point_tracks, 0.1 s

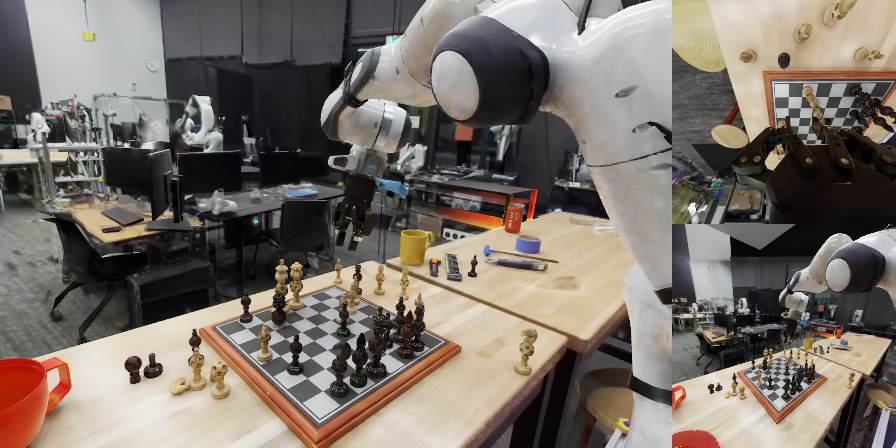R 24 48 864, -24 97 8, 66 22 -72, 39. Camera 418, 5 -97 -25
0: (358.8, 194.9, 0.855)
1: (338.1, 241.1, 0.886)
2: (355.0, 247.7, 0.843)

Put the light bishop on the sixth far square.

0: (375.3, 198.0, 0.863)
1: (357.4, 244.3, 0.899)
2: (375.0, 250.4, 0.857)
